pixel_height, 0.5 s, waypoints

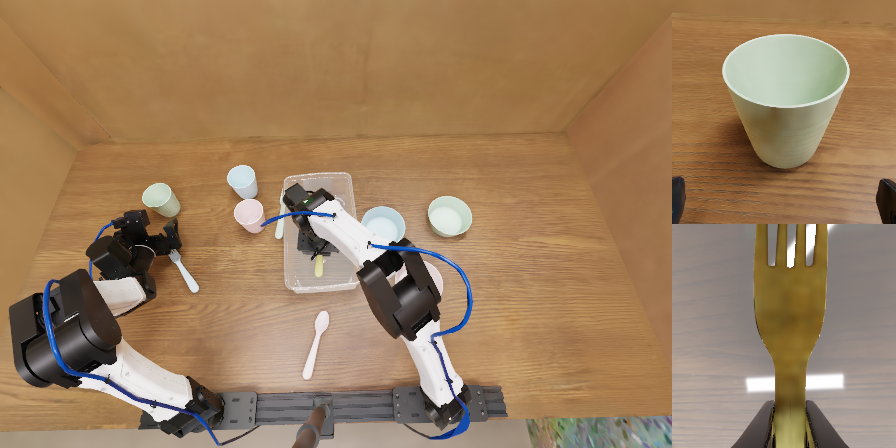R -50 790 297, -1 100 1, 100 1 -4, 14. L -485 752 358, -11 38 92, 99 0 11, 93. Camera 814, -1 90 43, 100 1 0

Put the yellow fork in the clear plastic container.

R323250019499501499486 L157224062
